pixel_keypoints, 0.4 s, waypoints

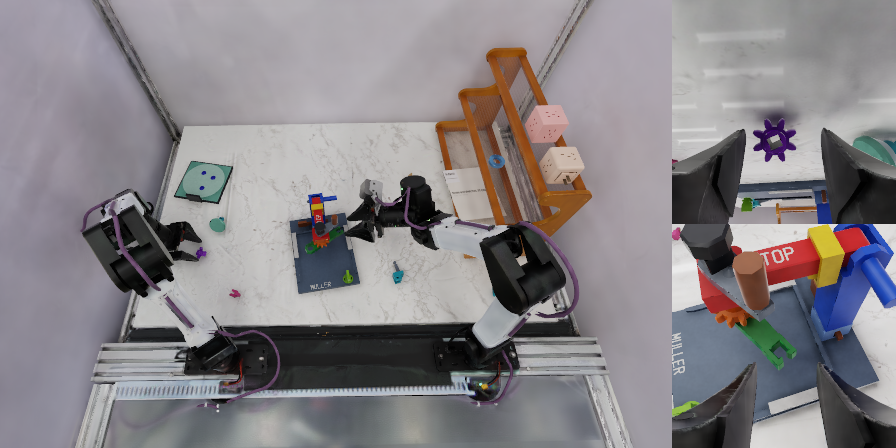R 37 2 957, -96 3 29, 13 -85 51, 41. L -401 73 1037, 23 46 86, -1 -88 47, 53. Camera 953, -1 -50 -87

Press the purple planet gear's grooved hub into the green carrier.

R560499500513518498516484502 L336514504365523505359563500
